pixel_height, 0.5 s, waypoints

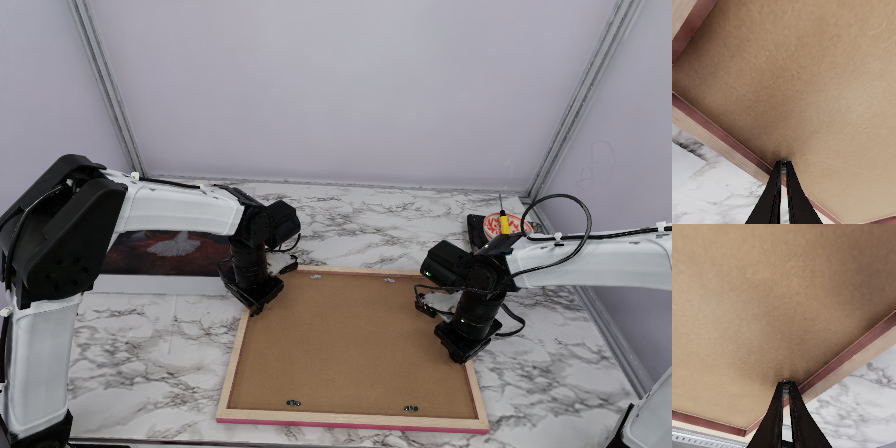R 248 615 361, 2 100 -1, 81 -1 58, 7. L -130 615 453, 0 100 0, 78 0 -63, 7. Camera 640, 3 65 76, 100 -4 0

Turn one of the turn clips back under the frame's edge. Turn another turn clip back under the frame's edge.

R456356023498386501493 L257310022499615501493
